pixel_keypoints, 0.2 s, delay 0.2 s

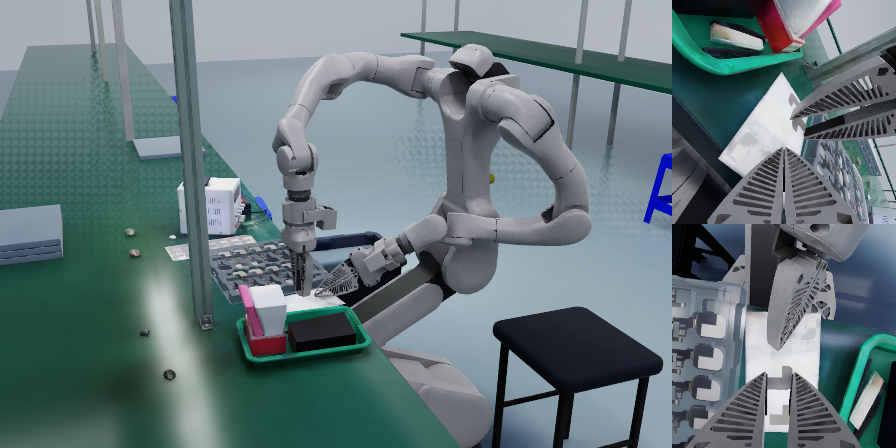R -85 161 1801, 1 94 35, 50 30 -81, 30. L -43 177 1839, -86 50 9, -50 -87 5, 0. Camera 811, 0 -94 -34

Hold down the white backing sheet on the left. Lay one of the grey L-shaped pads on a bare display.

R462513513460574511468582515 L523570500481600500485610500
